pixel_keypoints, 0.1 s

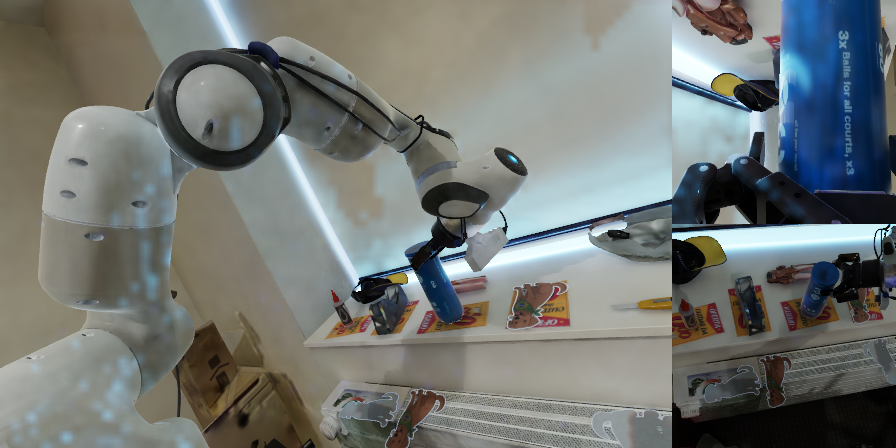R 238 96 735, -17 60 78, -78 41 -48, 87. Camera 400, -45 -89 -4

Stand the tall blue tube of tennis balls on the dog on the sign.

R609515498599541495575567501
